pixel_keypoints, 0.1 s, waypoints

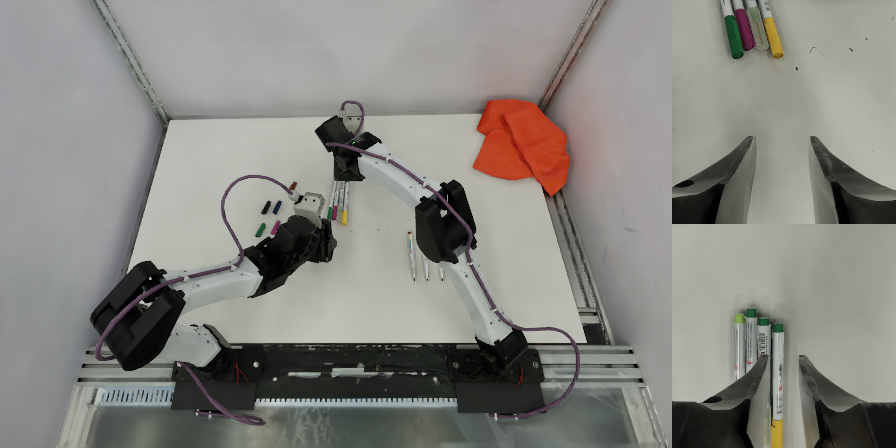R 35 -133 1087, 6 -14 99, 100 4 -6, 22. L -25 39 977, 43 -38 82, 90 16 -40, 34. Camera 949, -3 -49 -87

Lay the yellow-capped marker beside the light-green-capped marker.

R513429502505427503524428502 L465558499501527498479521501
